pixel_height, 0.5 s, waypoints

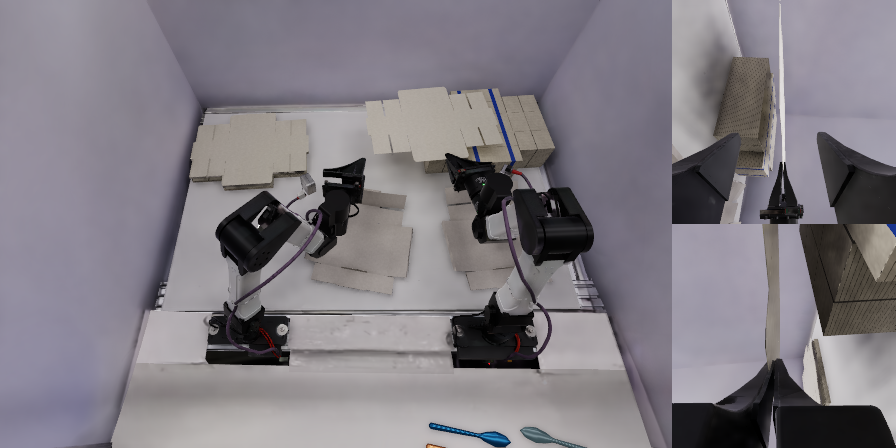R 284 819 630, -16 7 98, 0 100 -7, 2. L 34 814 589, 16 7 98, -1 -100 8, 66. Camera 964, -3 88 46, 100 4 0

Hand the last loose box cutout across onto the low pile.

R404158154499508501498 L359170152502495501501
